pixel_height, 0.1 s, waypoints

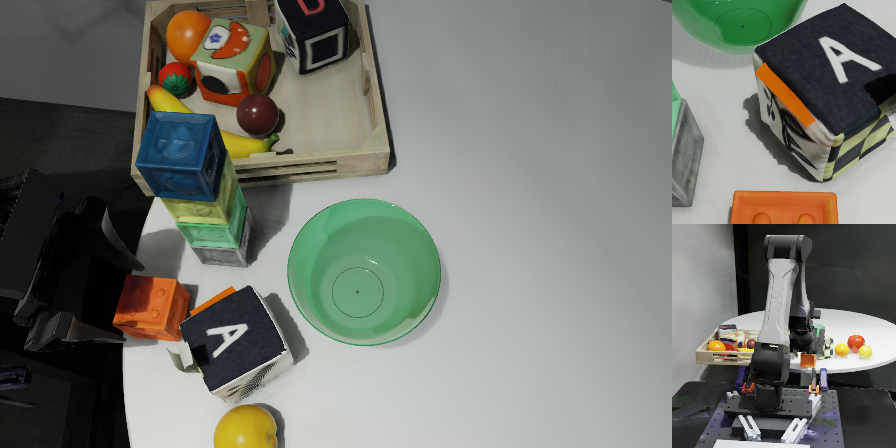R -225 500 150, 79 62 -6, -7 0 -100, 74. Camera 543, -1 90 43, 100 1 0

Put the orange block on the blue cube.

R138303037500502498499
